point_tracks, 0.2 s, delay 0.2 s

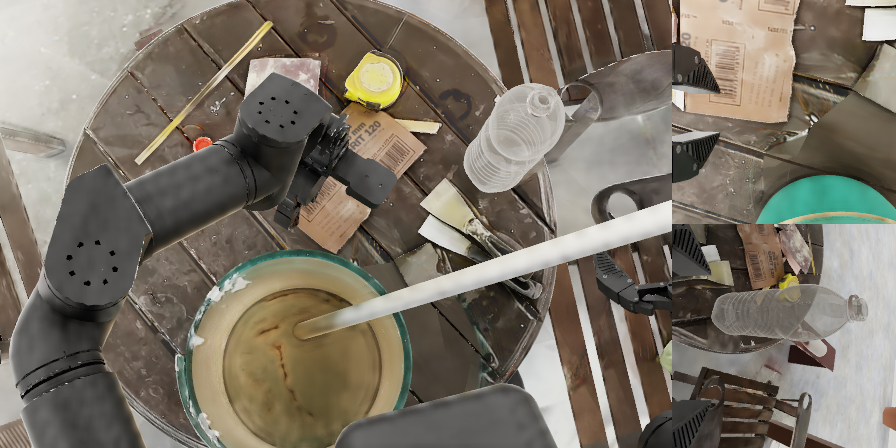R 360 -5 1046, -38 -58 72, 87 -49 6, 108. L -53 -26 1209, -10 32 94, -54 78 -32, 38. Camera 1250, 0 -19 -98
0: (693.4, 281.2, 0.960)
1: (583.1, 245.5, 1.042)
2: (670.6, 194.5, 1.050)
10: (304.6, 174.4, 1.096)
11: (287.6, 221.5, 1.200)
12: (309.9, 190.5, 1.219)

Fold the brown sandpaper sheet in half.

10: (307.7, 178.9, 1.111)
11: (287.8, 224.2, 1.215)
12: (312.4, 196.0, 1.233)
